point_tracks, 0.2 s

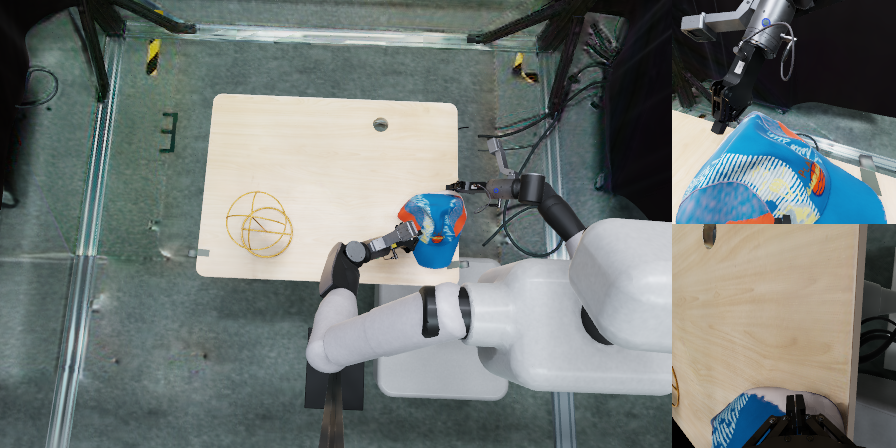R 348 -111 1345, -66 -5 75, 73 18 66, 0. L 249 28 1315, 80 -23 55, 38 91 -18, 0. Camera 1330, 0 -20 -98
0: (484.9, 187.4, 1.254)
1: (447.4, 187.1, 1.338)
2: (451.1, 188.6, 1.351)
10: (389.3, 243.2, 1.249)
11: (420.0, 236.2, 1.313)
12: (417.3, 230.1, 1.317)

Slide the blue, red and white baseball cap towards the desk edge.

0: (483.5, 185.2, 1.254)
1: (445.9, 185.0, 1.337)
2: (449.6, 186.5, 1.350)
10: (393.3, 243.7, 1.248)
11: (423.5, 236.0, 1.313)
12: (420.6, 230.0, 1.317)
